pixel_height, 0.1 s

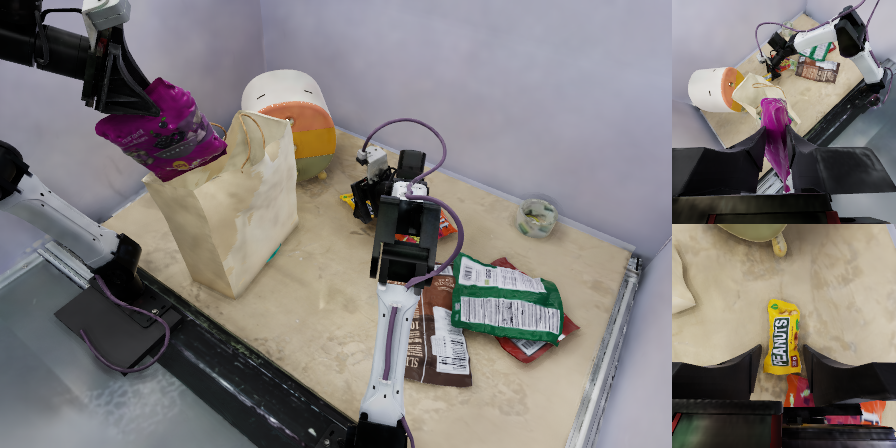R 78 787 793, -52 56 64, 78 1 62, 66. L -273 358 587, 85 47 26, 23 11 -97, 29. Camera 819, 0 73 68, 100 0 0

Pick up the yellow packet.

R366211015497502499485 L169107441504489502471
